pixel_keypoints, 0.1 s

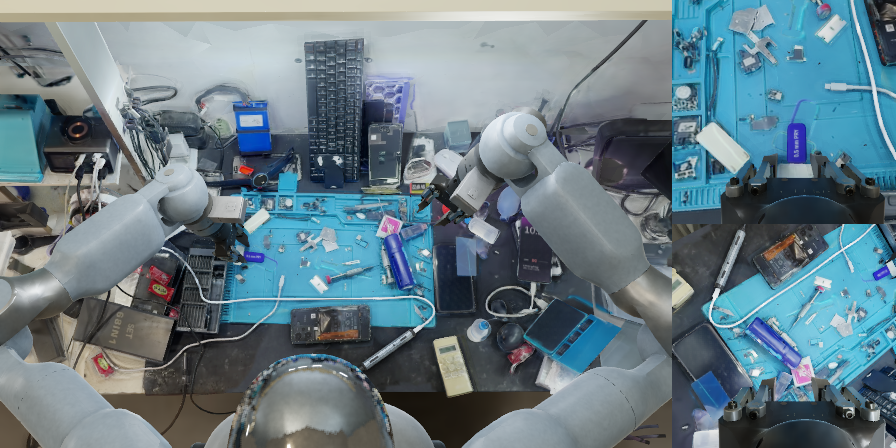R 176 -14 1165, -29 34 89, -78 -62 -2, 38. L -196 63 1327, 25 39 89, -10 92 -38, 37. Camera 1269, 1 -38 -93

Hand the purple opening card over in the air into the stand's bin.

R621452500603502500581476500 L388514503409562504413529502
